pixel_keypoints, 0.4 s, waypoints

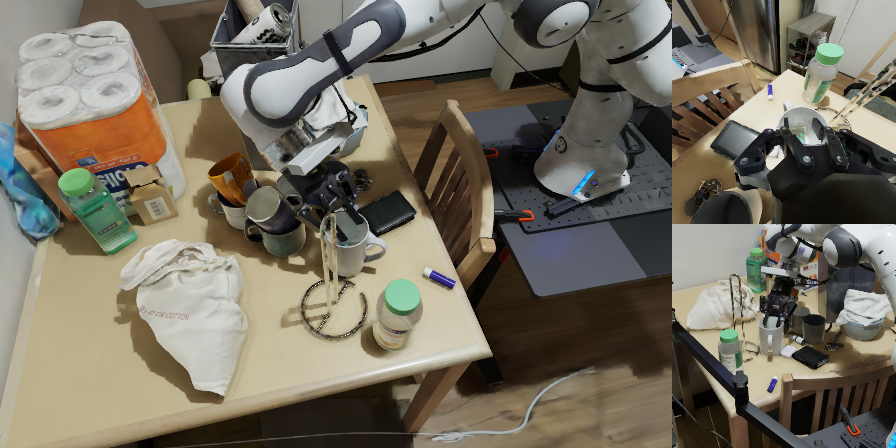R 27 8 835, 61 76 24, -62 64 -45, 46. Camera 802, -1 -59 -81

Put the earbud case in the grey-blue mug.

R475432496525487496502523493
